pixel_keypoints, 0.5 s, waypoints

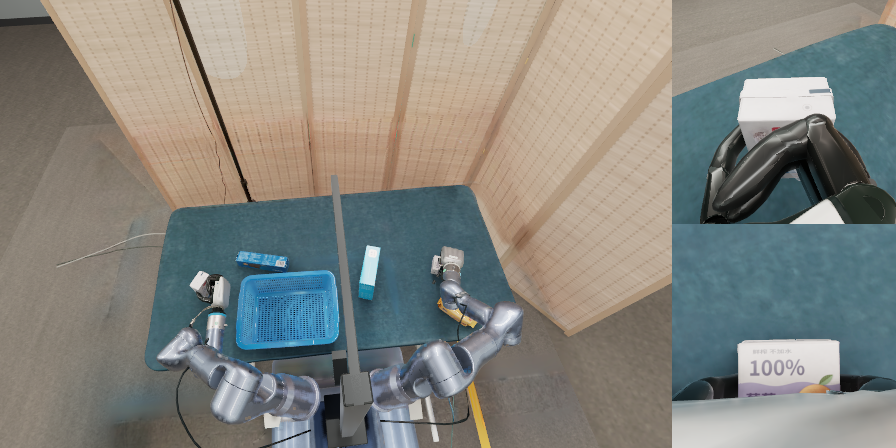R 419 172 1379, -32 45 83, 27 -80 54, 60, tips -22 88 125, -34 138 136, -35 78 86, -46 79 69, -62 78 62. L -483 224 1257, -77 -1 64, 42 -76 50, 61, tips 23 88 123, 39 138 134, 37 79 83, 48 81 66, 63 81 57. Camera 1277, -1 -56 -83

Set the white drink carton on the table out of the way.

R622548504603571513603560495t500500500i500500500 L388607519371594507366606525t500499501
